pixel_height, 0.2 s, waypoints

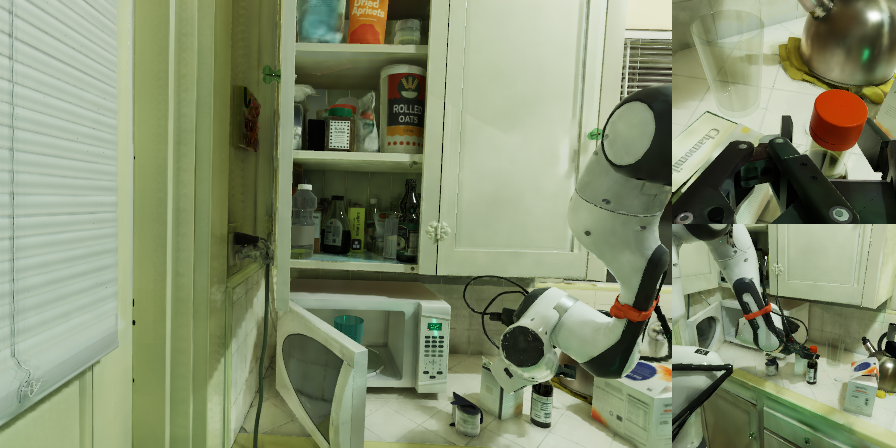R 524 379 849, 56 42 71, 79 -1 -61, 53. Camera 516, 0 5 100, 100 -4 0

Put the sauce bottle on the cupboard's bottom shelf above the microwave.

R544368136501499501495
